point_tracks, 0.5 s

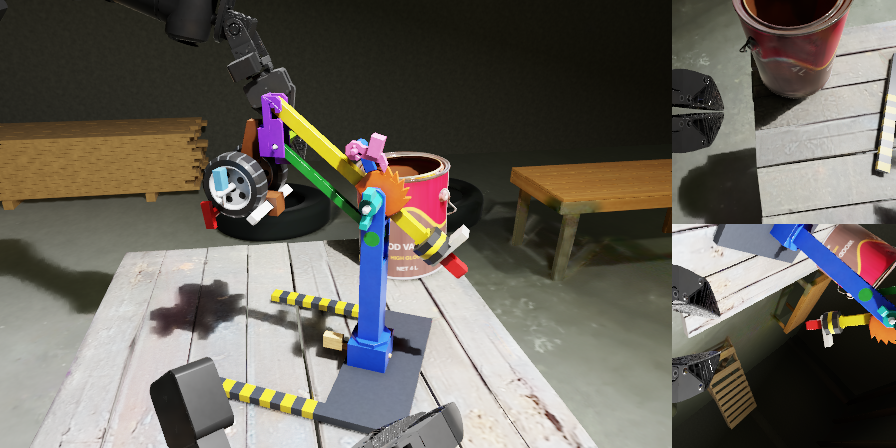R 86 170 434, 69 -19 70, 56 -47 -68, 33. L -70 -137 973, 40 85 34, -92 36 18, 0. Camera 467, 0 -91 -41
0: (341.7, 496.5, 0.350)
1: (414.4, 423.9, 0.452)
2: (456.9, 411.3, 0.416)
10: (273.3, 96.8, 0.933)
11: (295.7, 156.2, 0.975)
12: (304.9, 152.3, 0.971)

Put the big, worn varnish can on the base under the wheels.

0: (341.6, 496.5, 0.350)
1: (413.9, 424.0, 0.452)
2: (457.3, 411.1, 0.416)
10: (329.6, 68.8, 0.907)
11: (339.5, 131.4, 0.966)
12: (349.5, 129.3, 0.963)
